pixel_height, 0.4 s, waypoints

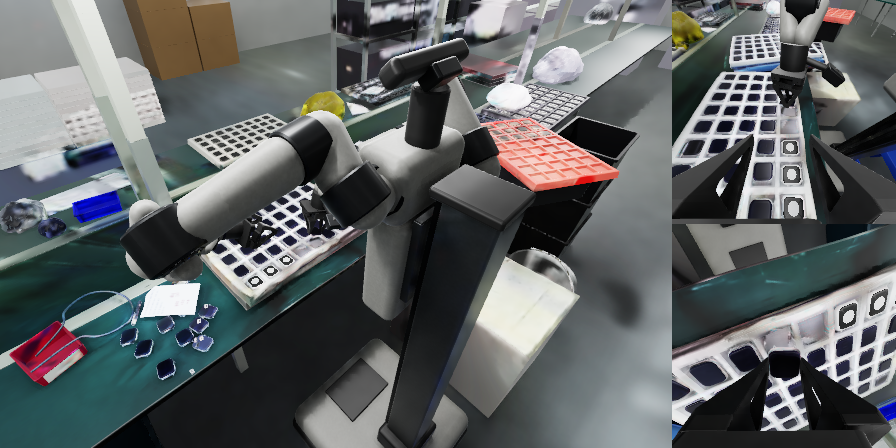R -65 694 797, -19 97 -12, -88 -22 -43, 37. L -188 596 702, 64 46 61, 69 0 -72, 67. Camera 791, 0 64 77, 100 0 0

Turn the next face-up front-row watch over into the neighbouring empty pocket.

R310216156472490543463 L273219204518500481501
